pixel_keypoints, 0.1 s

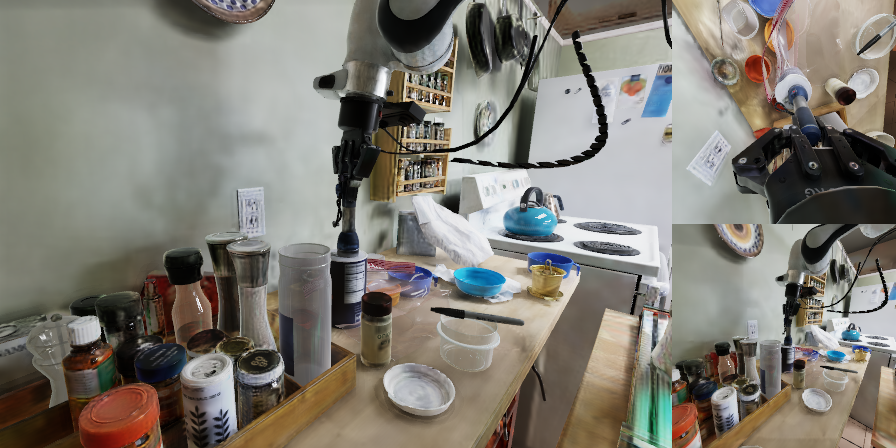R 21 -57 612, -15 98 13, 44 18 -88, 27. Camera 330, 0 -98 -21

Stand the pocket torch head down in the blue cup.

R522345496508442478513444516
